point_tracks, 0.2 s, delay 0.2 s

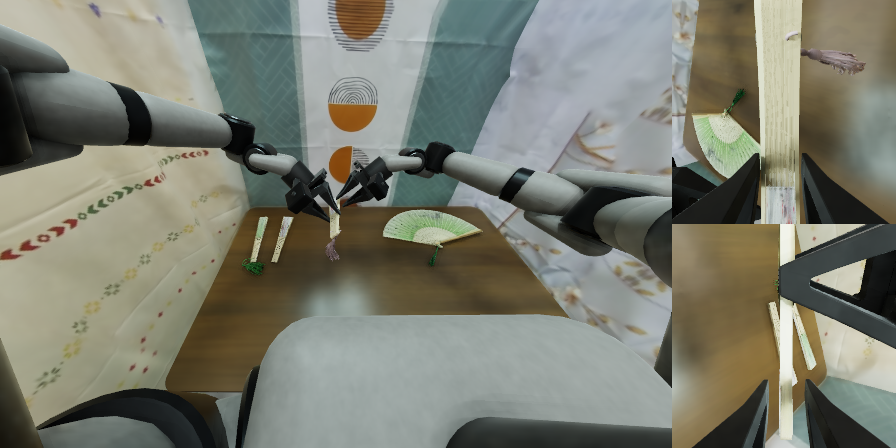R 18 -63 492, -77 58 28, -64 -68 -34, 24. L -9 -22 438, 64 69 34, -77 58 28, 27. Base. Camera 533, 0 -70 -72
0: (380.9, 169.7, 0.459)
1: (347.9, 205.9, 0.500)
2: (337.4, 193.7, 0.485)
10: (295.3, 174.6, 0.397)
11: (324.8, 220.4, 0.444)
12: (340.0, 208.4, 0.432)
base: (0.000, 0.000, 0.000)

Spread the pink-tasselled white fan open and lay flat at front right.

0: (379.0, 170.2, 0.465)
1: (346.7, 206.1, 0.505)
2: (336.1, 193.9, 0.490)
10: (295.3, 174.5, 0.397)
11: (329.0, 216.9, 0.441)
12: (335.5, 211.8, 0.435)
